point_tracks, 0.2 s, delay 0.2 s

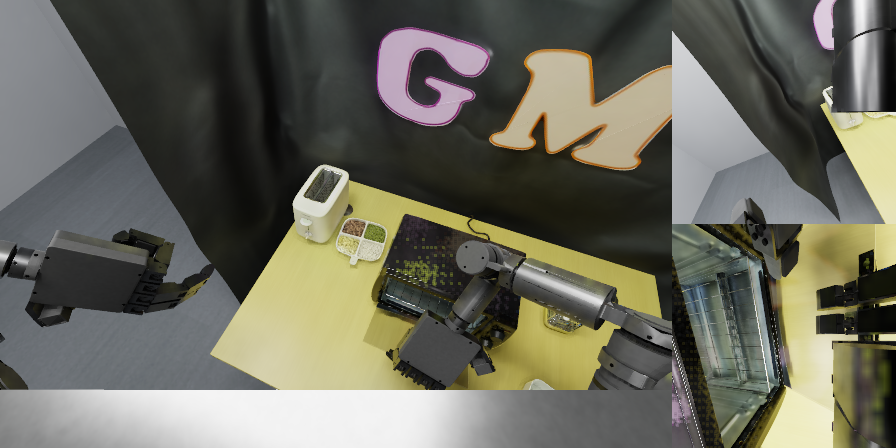R 261 303 799, 27 -6 96, 92 -27 -28, 50, tips -107 -44 148, -123 -93 150, -104 -115 151, -52 -80 41, -34 -101 42. L -399 52 615, -29 -53 80, 96 -22 20, 168, tips -105 4 160, -203 186 113, -182 211 113, -47 84 40, -29 104 40. Base. Camera 958, 0 -59 -81
0: (442.8, 368.7, 0.684)
1: (426.6, 347.4, 0.809)
2: (454.9, 342.9, 0.789)
3: (-0.107, -0.044, 0.148)
4: (-0.123, -0.093, 0.150)
5: (-0.104, -0.115, 0.151)
6: (-0.052, -0.080, 0.041)
7: (-0.034, -0.101, 0.042)
10: (111.0, 295.6, 0.519)
11: (179.6, 240.1, 0.633)
12: (73.4, 262.9, 0.596)
13: (-0.105, 0.004, 0.160)
14: (-0.203, 0.186, 0.113)
15: (-0.182, 0.211, 0.113)
16: (-0.047, 0.084, 0.040)
17: (-0.029, 0.104, 0.040)
base: (0.000, 0.000, 0.000)

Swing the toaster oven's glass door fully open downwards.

0: (440.1, 373.4, 0.692)
1: (424.9, 351.5, 0.817)
2: (452.0, 347.3, 0.798)
4: (-0.123, -0.092, 0.150)
7: (-0.035, -0.101, 0.042)
10: (111.0, 295.7, 0.519)
11: (179.6, 240.1, 0.633)
12: (73.4, 262.9, 0.596)
15: (-0.181, 0.211, 0.114)
